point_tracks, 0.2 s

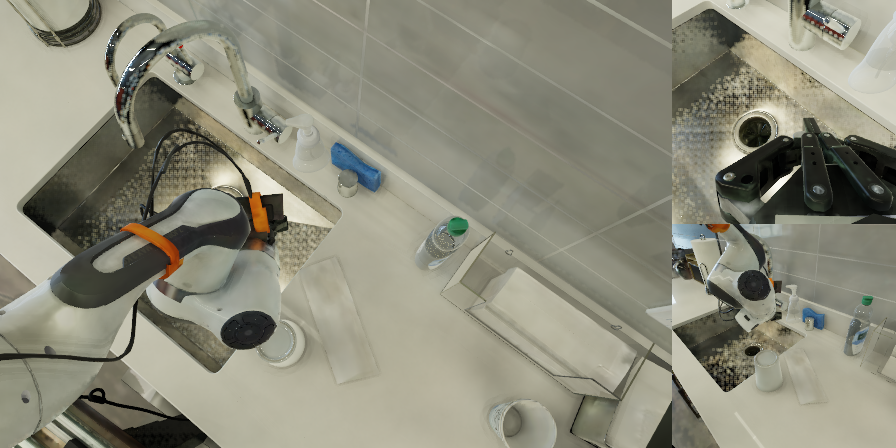R -158 -32 899, -14 -49 86, 99 -11 10, 0. Camera 940, 0 -27 -96
0: (252.2, 239.9, 0.796)
1: (247.7, 207.9, 0.898)
2: (258.5, 206.8, 0.900)

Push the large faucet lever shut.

0: (249.5, 231.3, 0.807)
1: (249.3, 192.5, 0.901)
2: (260.3, 192.1, 0.902)
